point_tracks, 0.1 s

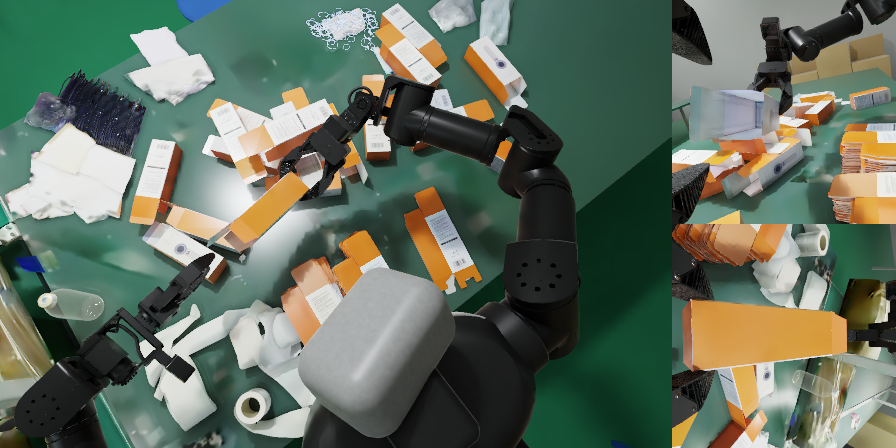R -103 -81 944, -66 67 33, -72 -70 -2, 60. L -248 70 824, 58 -63 51, -37 35 86, 92. Camera 1091, 0 -29 -96
0: (325.7, 151.6, 0.904)
1: (304.3, 201.1, 0.945)
2: (279.7, 177.1, 0.943)
10: (167.2, 301.3, 0.763)
11: (211.0, 265.5, 0.873)
12: (217.4, 250.2, 0.776)

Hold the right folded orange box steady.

0: (324.9, 148.3, 0.904)
1: (301.9, 196.2, 0.944)
2: (281.2, 176.6, 0.942)
10: (167.2, 301.3, 0.763)
11: (211.1, 265.4, 0.873)
12: (217.4, 250.2, 0.776)
